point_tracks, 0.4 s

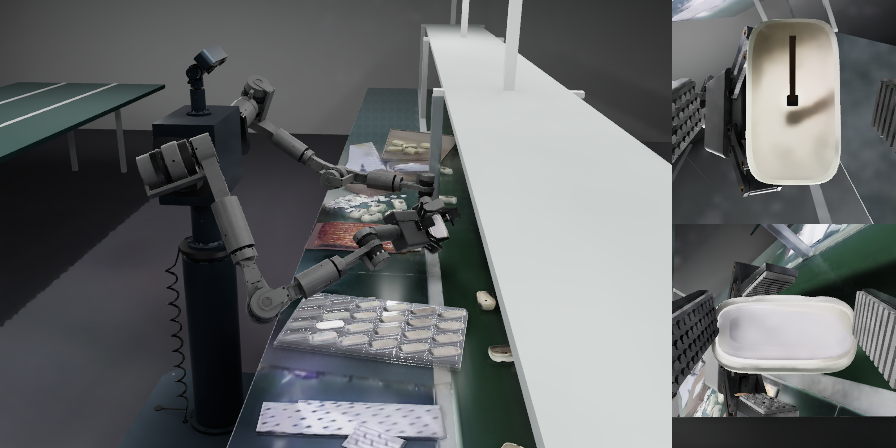R 273 7 1808, 65 -7 76, 36 90 -23, 67. L 271 12 1840, -3 27 -96, 91 -39 -14, 79. Camera 834, 0 -94 -34
0: (413.0, 229.8, 1.717)
1: (432.1, 211.9, 1.818)
2: (445.2, 241.4, 1.798)
10: (431.6, 216.9, 1.956)
11: (453.4, 221.4, 1.834)
12: (419.3, 235.7, 1.847)

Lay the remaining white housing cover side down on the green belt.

0: (413.0, 229.8, 1.717)
1: (432.4, 212.5, 1.818)
2: (444.9, 240.8, 1.798)
10: (431.8, 217.1, 1.956)
11: (446.2, 224.5, 1.836)
12: (426.3, 232.9, 1.845)
